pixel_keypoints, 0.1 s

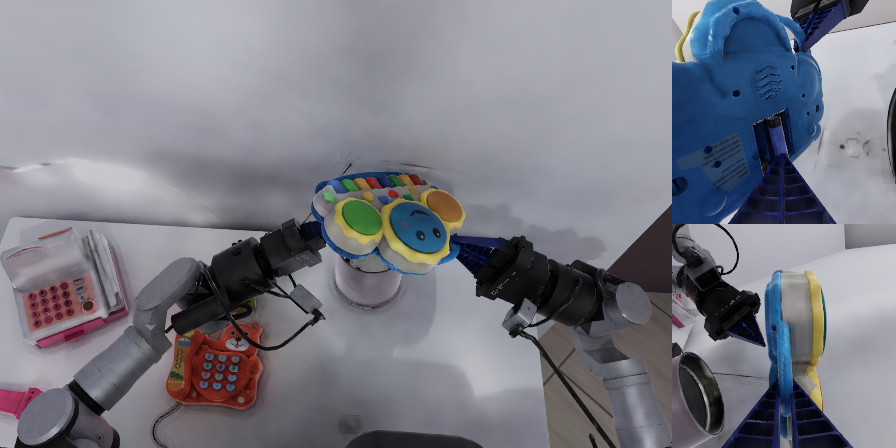R 174 29 885, -92 -34 -20, 38 -62 -69, 10. L 29 -10 901, 92 -39 -9, 21 27 94, 0. Camera 1053, 1 -49 -87

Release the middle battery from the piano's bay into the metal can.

R681567500611535496617523504 L447514514518474514516468514
